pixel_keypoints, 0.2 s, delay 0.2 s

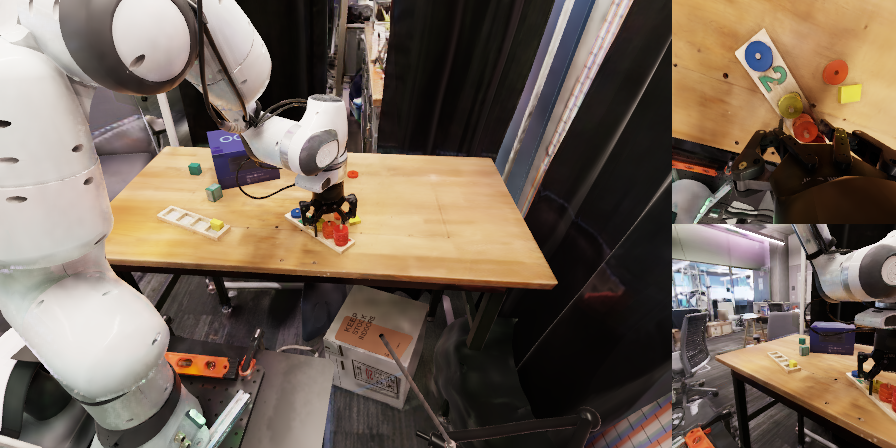R -17 19 909, 0 78 62, 97 -15 18, 62. Camera 603, 0 -78 -62

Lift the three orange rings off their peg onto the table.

R493452500489512506498509494
